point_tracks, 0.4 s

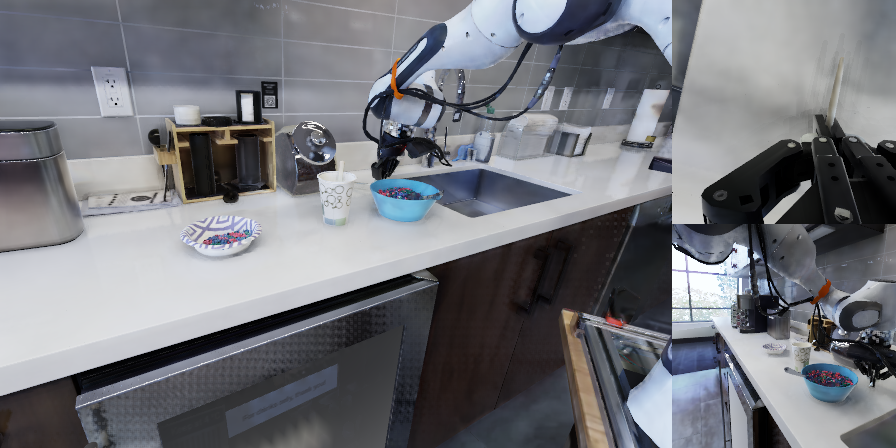R 126 -113 1028, -25 81 53, -59 30 -75, 5. Camera 325, 4 -91 -40
0: (391.3, 149.6, 0.965)
1: (379.8, 185.6, 1.038)
2: (375.8, 187.4, 1.019)

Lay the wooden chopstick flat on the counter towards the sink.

0: (391.3, 149.5, 0.965)
1: (381.2, 184.9, 1.044)
2: (374.3, 188.0, 1.013)
